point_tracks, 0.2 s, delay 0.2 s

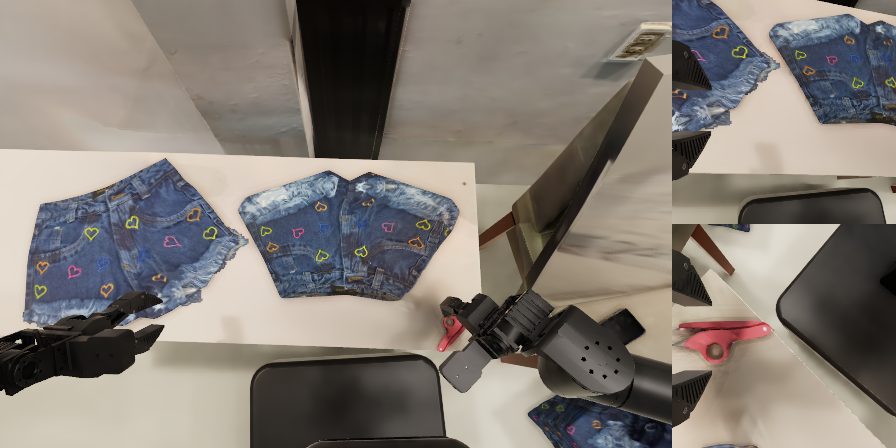R 254 203 851, 0 26 97, -69 -70 19, 61. L -315 157 725, 26 -9 96, 3 100 8, 39. Camera 913, 0 -26 -97
0: (481.1, 322.3, 0.735)
1: (476.7, 339.3, 0.843)
2: (446.5, 309.4, 0.858)
10: (97.2, 340.0, 0.609)
11: (154.2, 332.1, 0.727)
12: (151.8, 298.3, 0.722)

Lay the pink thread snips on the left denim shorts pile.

0: (477.9, 322.5, 0.743)
1: (474.0, 339.3, 0.852)
2: (444.0, 309.3, 0.867)
10: (97.1, 339.9, 0.609)
11: (154.1, 332.0, 0.728)
12: (151.7, 298.1, 0.722)
